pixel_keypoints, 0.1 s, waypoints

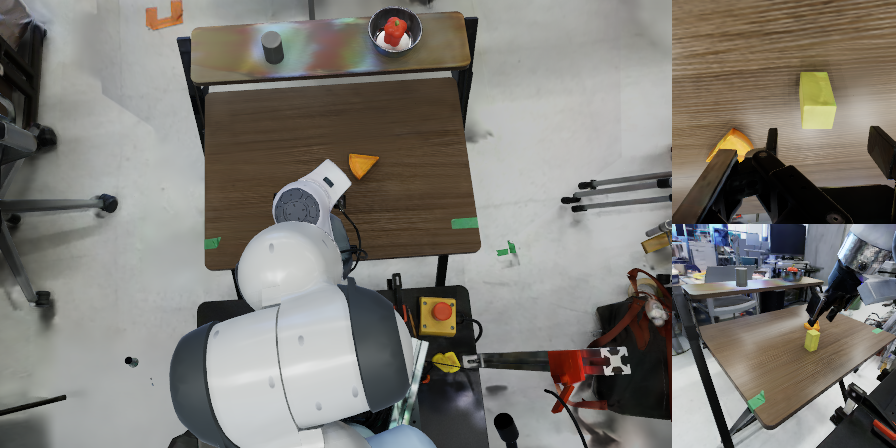R -49 -54 1130, 3 -10 99, -100 -3 3, 70. Camera 1158, 0 -28 -96

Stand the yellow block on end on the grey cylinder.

R473474499496469500457467499
